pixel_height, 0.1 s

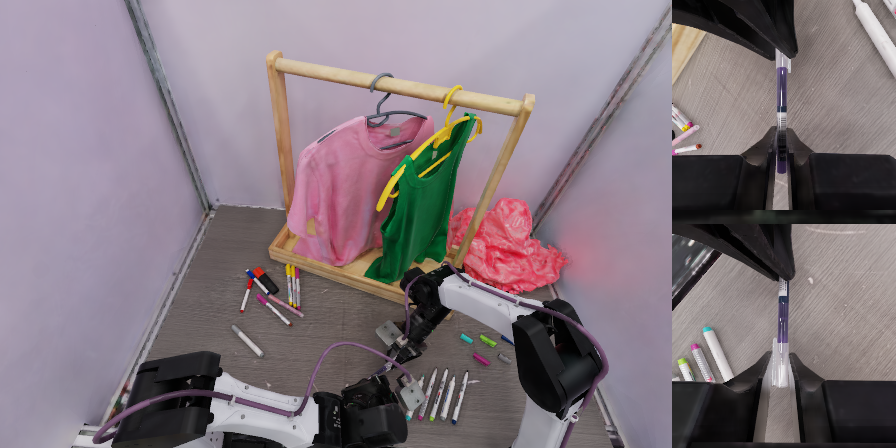R 139 788 300, -61 64 -46, -59 2 81, 14. L 78 786 251, 42 57 70, 48 51 -71, 9. Camera 864, 1 73 69, 100 -1 0

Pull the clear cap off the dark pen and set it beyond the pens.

R400356068507501490486 L358389066500501509491
